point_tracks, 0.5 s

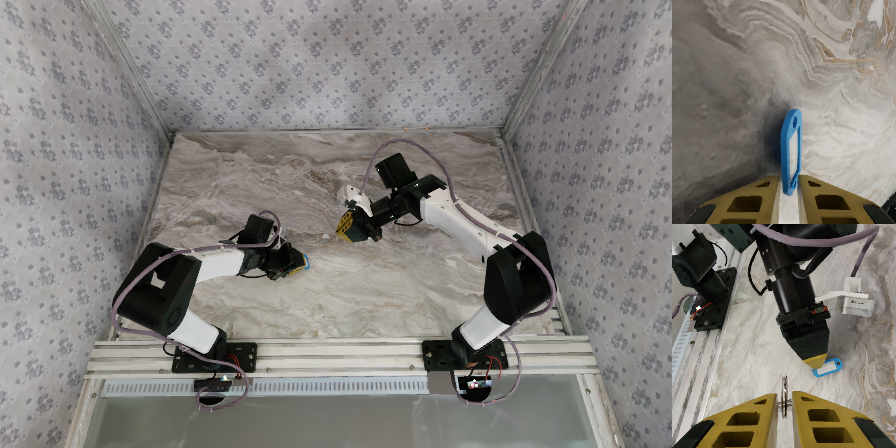R 14 19 861, -83 42 35, -6 -71 70, 5. L -96 114 1013, 67 22 71, 70 -52 -49, 7. Camera 947, -1 -51 -86
0: (387.3, 209.8, 0.818)
1: (342.2, 236.1, 0.852)
2: (341.4, 228.3, 0.870)
10: (266.0, 258.7, 0.928)
11: (304.2, 263.3, 1.006)
12: (297.9, 267.8, 1.019)

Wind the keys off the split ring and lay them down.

0: (391.0, 213.4, 0.831)
1: (342.6, 233.8, 0.855)
2: (343.5, 230.3, 0.873)
10: (253.8, 261.9, 0.891)
11: (294.8, 263.6, 0.971)
12: (286.7, 267.9, 0.989)
